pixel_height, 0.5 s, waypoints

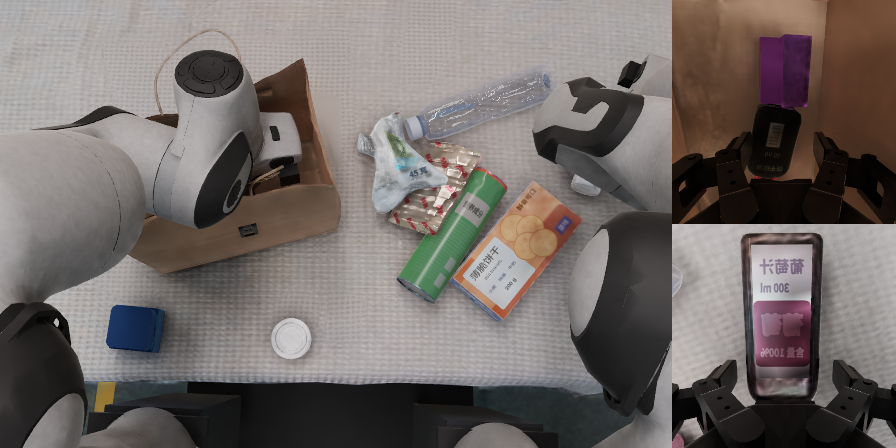R 397 965 304, 2 100 4, 92 0 -39, 85. L -134 952 224, -2 98 -20, 25 -19 -95, 55. Camera 1010, 0 98 21, 100 0 0

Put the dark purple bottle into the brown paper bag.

R600158047500500500501 L243204067501500501500
